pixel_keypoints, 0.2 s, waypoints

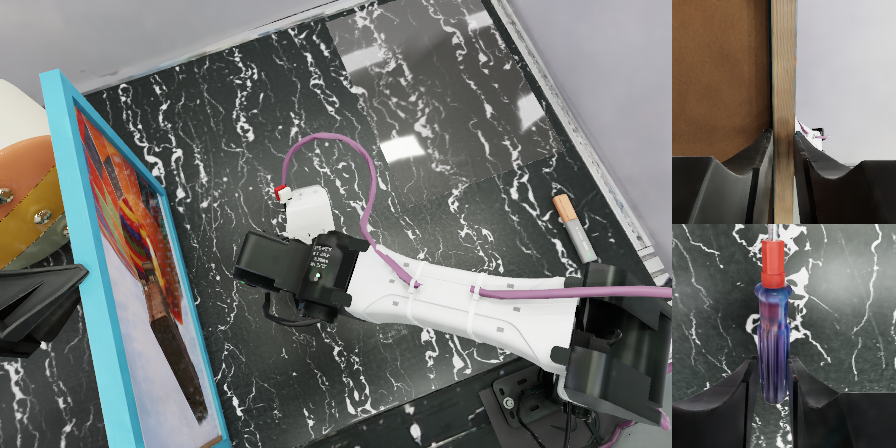R -27 91 700, -10 -4 99, 97 -24 9, 21. L -244 46 430, 62 -74 25, 1 -31 -95, 15. Camera 757, 0 -29 -96

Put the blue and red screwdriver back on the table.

R529612490510592493523586491 L137735500232571517243578484
